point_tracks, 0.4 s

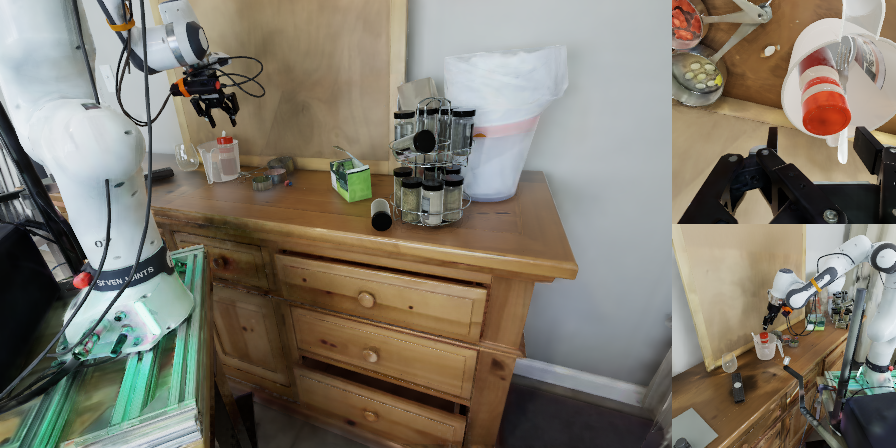R -367 -326 1068, 12 68 72, -99 1 16, 68. Camera 352, -8 -89 -46
0: (209.3, 88.8, 0.981)
1: (236.6, 123.8, 1.061)
2: (211.6, 125.4, 1.075)

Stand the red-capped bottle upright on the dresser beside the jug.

0: (209.1, 87.7, 0.986)
1: (236.4, 122.6, 1.066)
2: (211.6, 124.2, 1.080)
